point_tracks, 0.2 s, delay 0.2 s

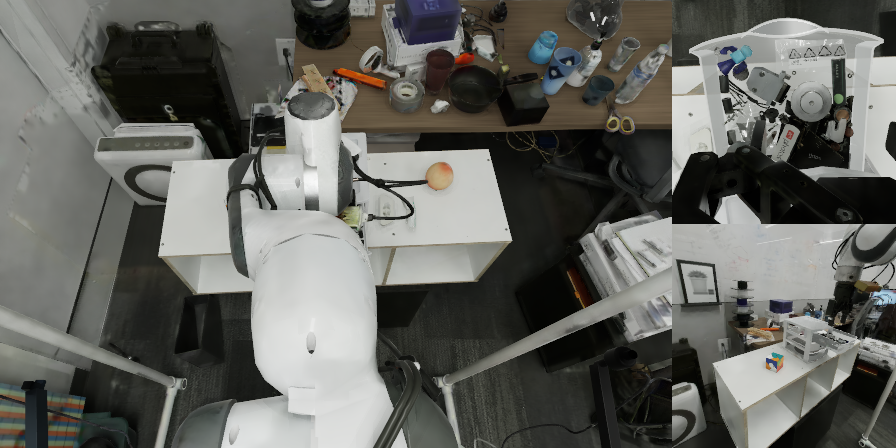R -34 -7 910, 0 48 88, -100 -1 1, 88. Camera 1315, 0 -46 -89
0: (317.7, 189.6, 0.805)
1: (345.6, 220.8, 0.910)
2: (294.5, 220.3, 0.911)

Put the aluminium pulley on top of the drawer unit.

0: (321.6, 189.3, 0.811)
1: (348.7, 219.2, 0.917)
2: (297.9, 219.5, 0.917)
